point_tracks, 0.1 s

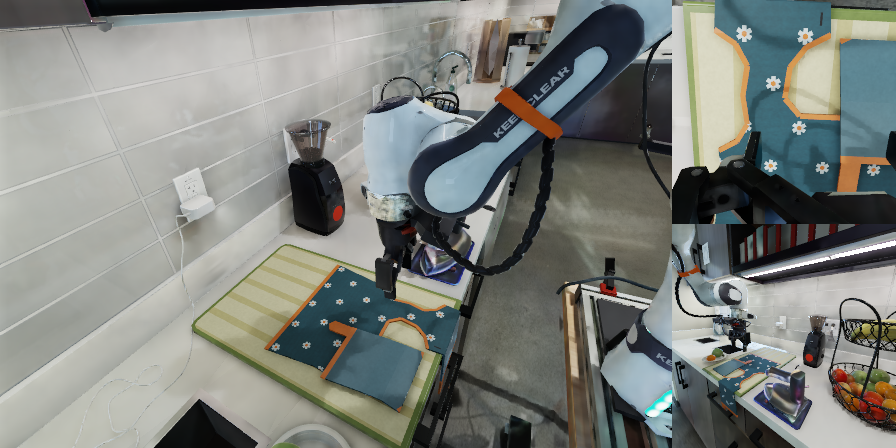R 125 116 645, 13 84 53, -48 52 -71, 88. Camera 603, -7 -84 -54
0: (396.4, 232.8, 0.581)
1: (407.5, 266.0, 0.683)
2: (388.7, 301.3, 0.607)

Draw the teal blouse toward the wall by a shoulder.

0: (408.9, 221.8, 0.601)
1: (419.0, 257.0, 0.700)
2: (399.9, 288.8, 0.625)
